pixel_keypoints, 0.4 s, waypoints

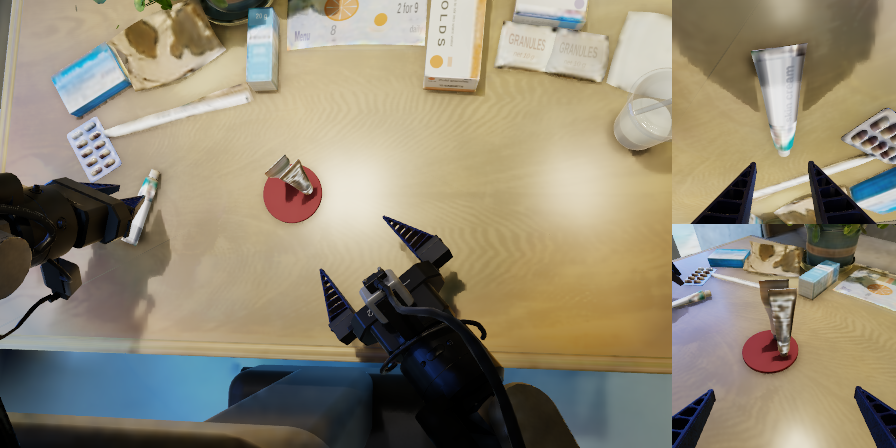R 26 31 748, -54 -66 52, 76 -64 -2, 102. L -297 -41 845, 26 -19 95, -92 -36 18, 41. Camera 846, -13 -13 -98

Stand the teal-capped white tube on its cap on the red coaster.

R578642500482583500558488500 L261469562296440553328460555
